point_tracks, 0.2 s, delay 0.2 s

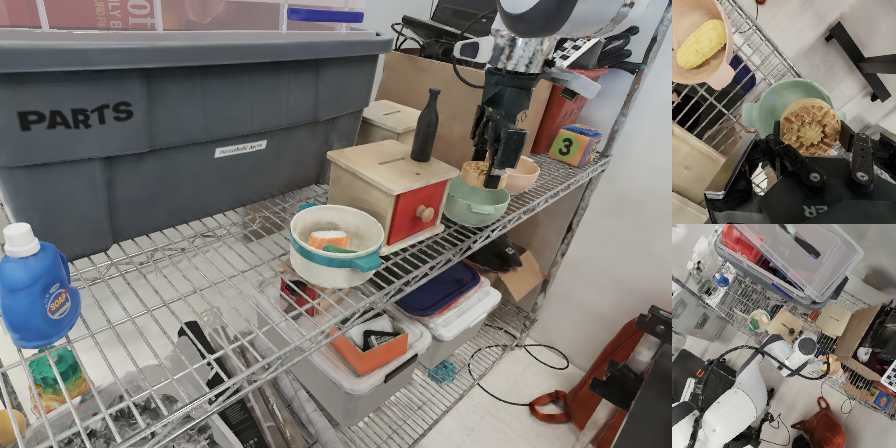R 243 -80 695, -9 86 50, 2 50 -86, 71. Camera 353, 10 -85 -51
0: (504.2, 102.3, 0.635)
1: (474.9, 164.9, 0.735)
2: (492.5, 187.2, 0.656)

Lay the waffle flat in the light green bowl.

0: (491.8, 124.0, 0.667)
1: (467.7, 185.2, 0.750)
2: (476.5, 198.5, 0.706)
